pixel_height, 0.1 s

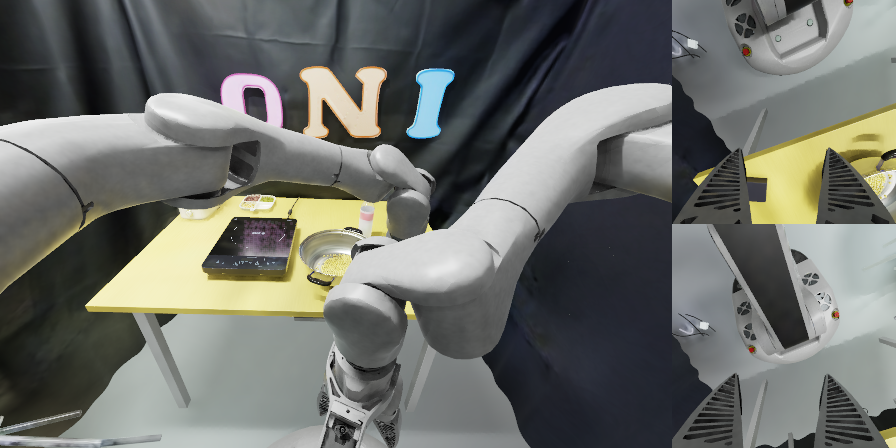R 55 506 217, 4 99 12, -93 0 37, 107. L 166 509 497, 10 96 25, -93 0 37, 107. Base. Camera 654, 2 51 86, 100 -4 0

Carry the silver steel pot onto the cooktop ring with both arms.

R356424148500500500501 L393300145500500500501 B510502500
